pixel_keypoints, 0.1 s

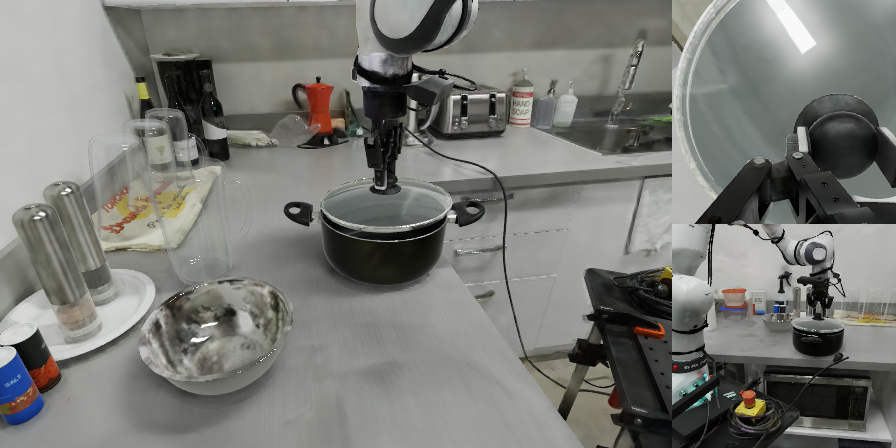R 91 -84 706, 6 90 44, -46 42 -78, 47. Camera 425, -2 -89 -46

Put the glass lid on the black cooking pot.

R545343510548436488543442533
